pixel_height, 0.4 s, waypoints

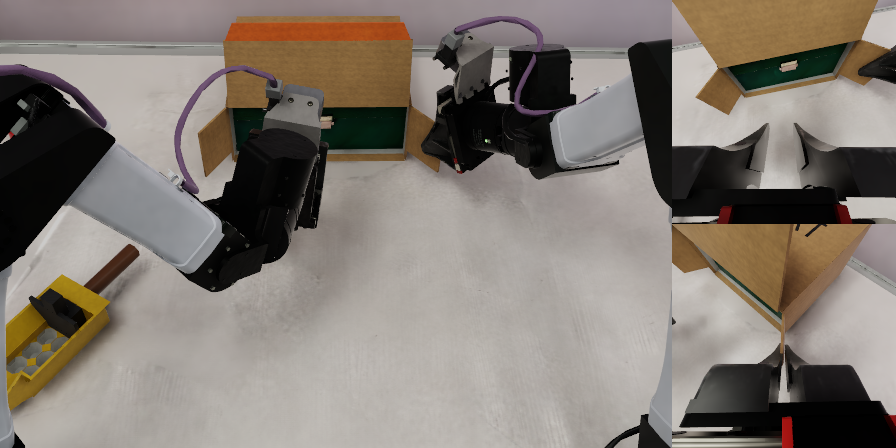R 127 643 729, -64 42 65, 71 -1 71, 4. L -50 629 641, 12 31 94, 98 8 -16, 35. Camera 699, 1 74 67, 100 -1 0

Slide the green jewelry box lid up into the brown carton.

R432142056501503499496 L215166059488546497496
